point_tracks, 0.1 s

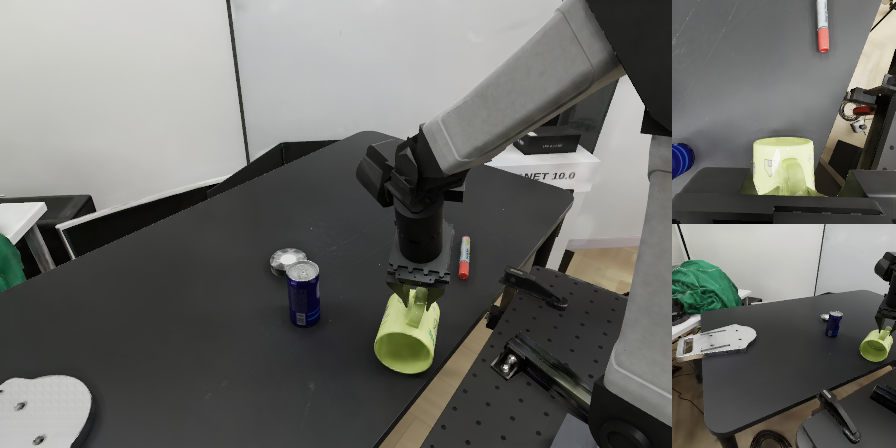R 118 114 617, 19 56 81, 94 12 -31, 27. Camera 540, 0 -83 -55
0: (413.8, 262.3, 0.520)
1: (401.2, 299.7, 0.624)
2: (433.8, 305.6, 0.610)

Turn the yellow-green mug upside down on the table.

0: (411.1, 248.5, 0.537)
1: (391.6, 303.5, 0.623)
2: (424.4, 309.8, 0.611)
